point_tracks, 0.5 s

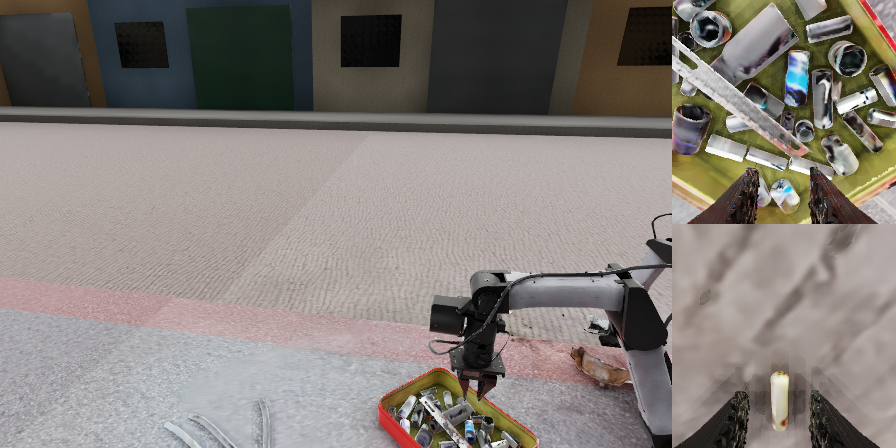R 993 469 1434, 0 94 35, 95 -11 29, 32. L 286 359 837, 0 94 33, 98 6 -17, 27. Camera 1063, 0 -94 -35
0: (619.2, 325.7, 1.391)
1: (605.5, 355.3, 1.426)
2: (616.3, 352.4, 1.441)
10: (478.5, 346.2, 0.797)
11: (483.4, 395.5, 0.833)
12: (460.1, 392.6, 0.841)

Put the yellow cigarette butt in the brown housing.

0: (618.8, 327.8, 1.394)
1: (605.1, 357.2, 1.429)
2: (615.7, 354.3, 1.444)
10: (478.6, 346.3, 0.798)
11: (483.7, 395.3, 0.834)
12: (460.8, 392.6, 0.842)
